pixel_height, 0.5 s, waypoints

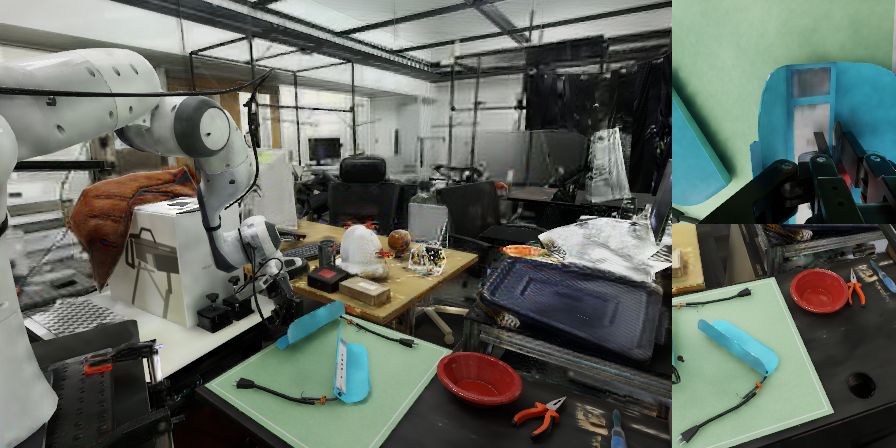R -121 525 903, 37 87 -34, -65 50 57, 17. Camera 552, 0 23 97, 100 2 0

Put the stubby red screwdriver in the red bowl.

R297333026500500500501
